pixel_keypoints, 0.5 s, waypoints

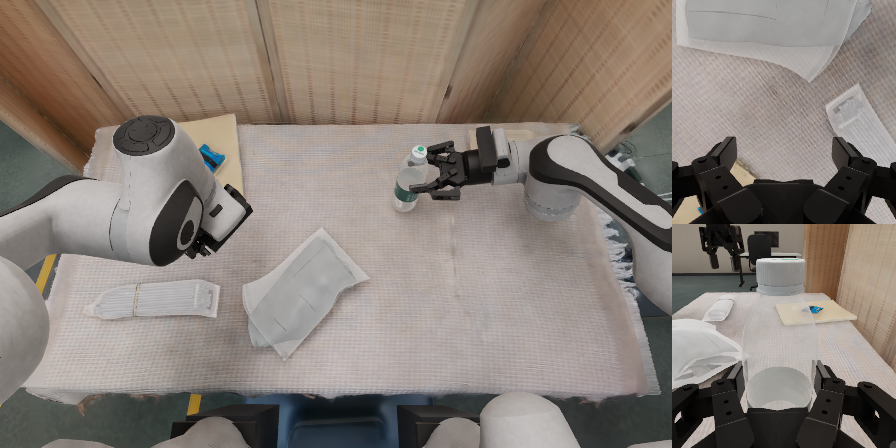R 176 -109 818, -96 10 27, 1 -92 38, 56. L -228 20 731, -1 38 92, -59 74 -31, 84. Camera 873, -2 -39 -92

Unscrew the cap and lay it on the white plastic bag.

R628417532574437539573416521 L405448495397517499442467492
